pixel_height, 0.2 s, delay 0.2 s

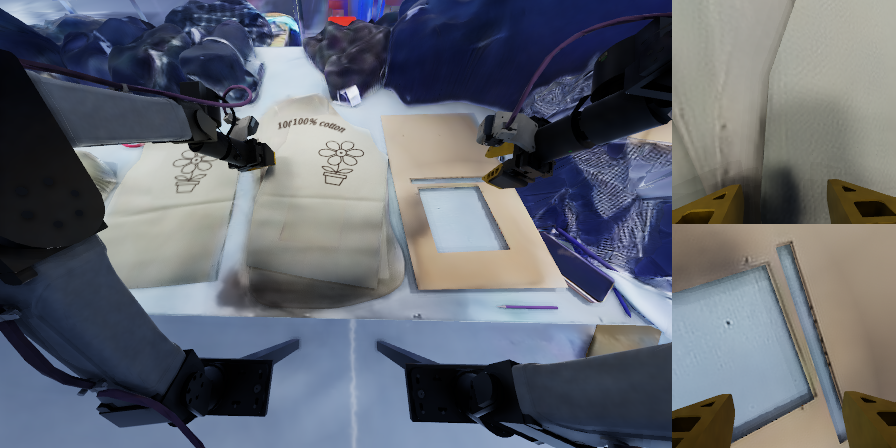R 320 306 292, -26 90 35, 28 -27 92, 49. L -204 410 409, 39 80 45, 92 -39 -11, 37. Camera 452, -1 89 46, 100 1 0

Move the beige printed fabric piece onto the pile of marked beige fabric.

R490166146500500500501 L267169022499498502499
